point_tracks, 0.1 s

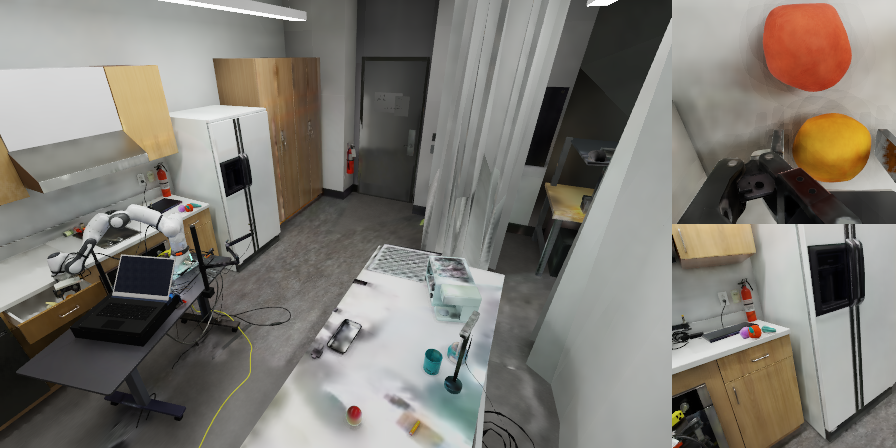R -1836 513 2177, -4 90 43, -65 30 -70, 70. Camera 1543, 0 -88 -48
0: (65.0, 283.8, 2.125)
1: (78.6, 295.0, 2.208)
2: (62.6, 301.1, 2.146)

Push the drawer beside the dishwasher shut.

0: (65.2, 283.7, 2.126)
1: (78.8, 294.9, 2.208)
2: (62.8, 301.0, 2.146)
